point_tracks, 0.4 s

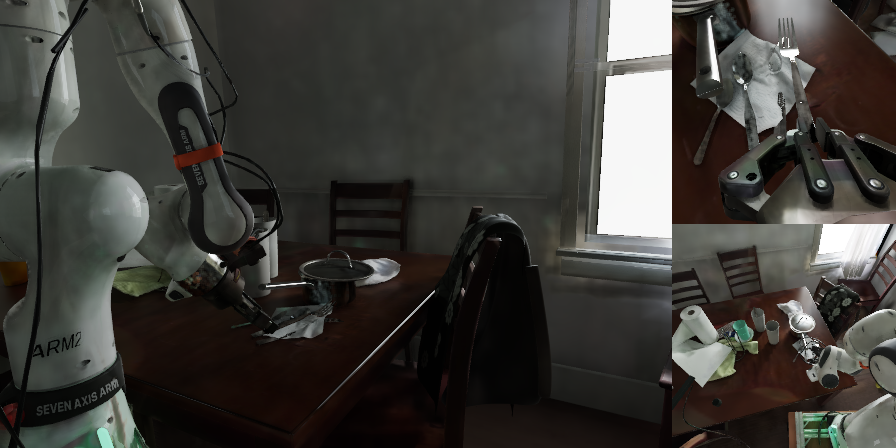R -134 203 909, 56 63 54, 53 23 -82, 18. Camera 430, -5 -98 -20
0: (228.8, 292.2, 0.844)
1: (265.8, 320.8, 0.925)
2: (273.6, 328.8, 0.893)

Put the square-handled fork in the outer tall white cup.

0: (230.2, 269.4, 0.861)
1: (272.9, 301.7, 0.924)
2: (274.0, 307.1, 0.907)
